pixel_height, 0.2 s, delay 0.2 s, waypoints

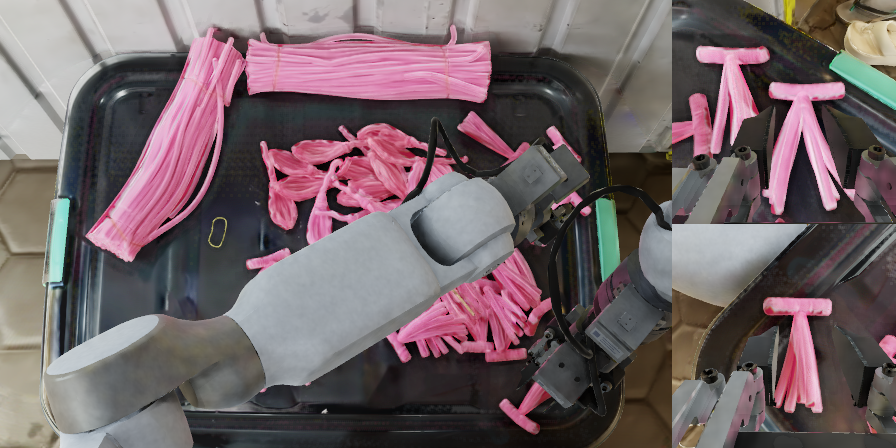R 225 1113 146, -33 88 -33, -71 -1 71, 37. L 264 1115 382, 51 78 37, 58 0 -82, 33. Camera 1150, 0 95 30, 100 0 0

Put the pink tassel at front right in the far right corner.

R534401012499501499498 L552188096501501499501
